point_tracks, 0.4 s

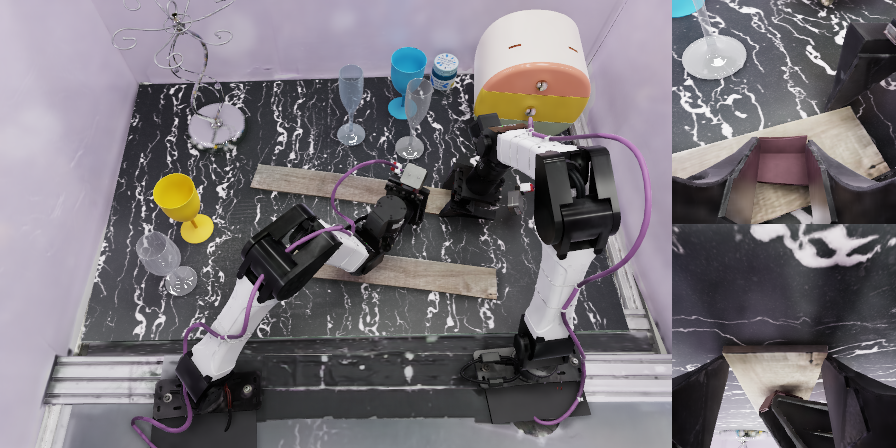R 253 -52 1100, -14 44 89, -19 87 -46, 69. L 181 -74 1090, 51 -69 52, 86 41 -31, 36. Camera 962, -3 -47 -88
0: (468.0, 172.3, 0.993)
1: (449.5, 184.7, 1.120)
2: (446.4, 217.7, 1.079)
10: (392.8, 227.9, 1.027)
11: (428.2, 195.8, 1.081)
12: (405.6, 186.2, 1.098)

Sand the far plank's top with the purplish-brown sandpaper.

0: (465.1, 181.1, 1.018)
1: (448.6, 196.4, 1.140)
2: (446.3, 222.1, 1.107)
10: (397.6, 235.4, 1.042)
11: (429.4, 207.3, 1.107)
12: (421.8, 203.1, 1.114)
